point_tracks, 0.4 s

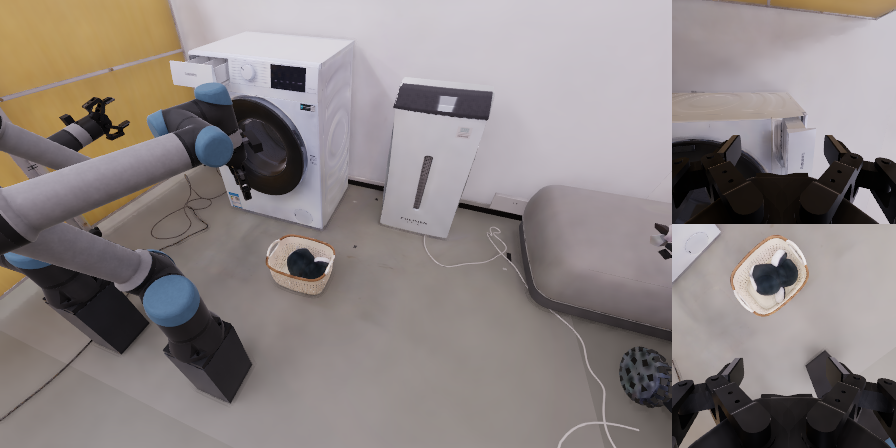R -284 -106 887, 4 72 70, 49 60 -64, 85. L -825 -431 1100, 41 -72 57, -6 -64 -77, 85. Camera 1142, 0 -73 -68
0: (232.4, 155.2, 0.803)
1: (238.9, 181.1, 0.920)
2: (248.7, 198.9, 0.854)
10: (91.7, 127.6, 1.032)
11: (110.6, 97.6, 1.060)
12: (128.1, 123.5, 1.140)

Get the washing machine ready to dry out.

0: (269.4, 164.1, 0.909)
1: (274.7, 186.8, 1.027)
2: (285.2, 201.7, 0.955)
10: (91.6, 127.5, 1.032)
11: (110.6, 97.6, 1.060)
12: (128.0, 123.5, 1.140)
